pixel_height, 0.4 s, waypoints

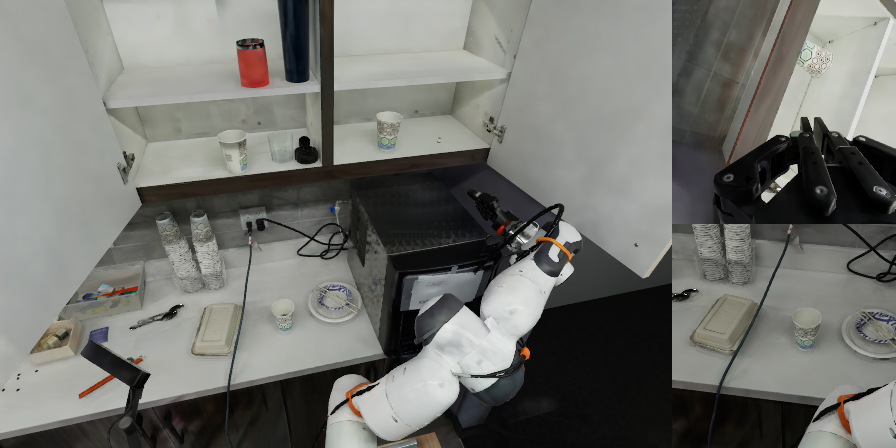R 422 619 975, -55 -29 78, -24 -84 -48, 10. Camera 1235, 0 60 80, 100 0 0

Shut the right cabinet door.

R519225566508490542501
